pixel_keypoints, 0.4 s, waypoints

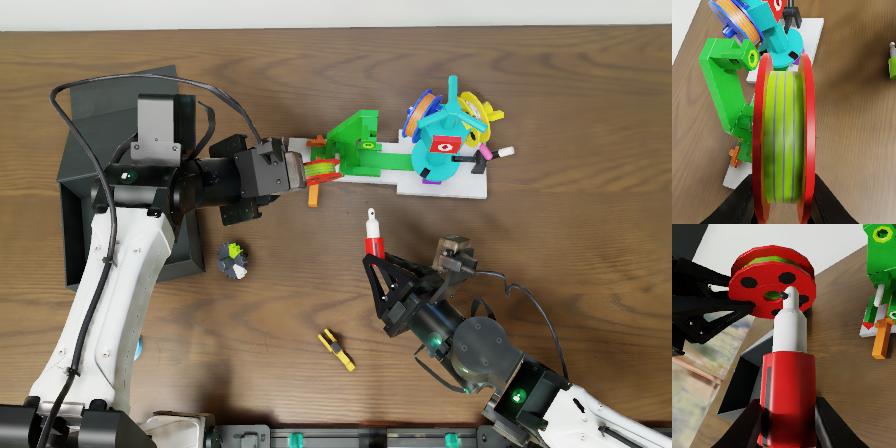R 53 48 722, -63 -66 41, 60 -8 79, 23. L -66 -61 743, 70 -12 71, 19 98 -3, 21. Camera 915, -2 -33 -94

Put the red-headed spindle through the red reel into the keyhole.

R603651491531551500540547476 L396448483483452462481428462
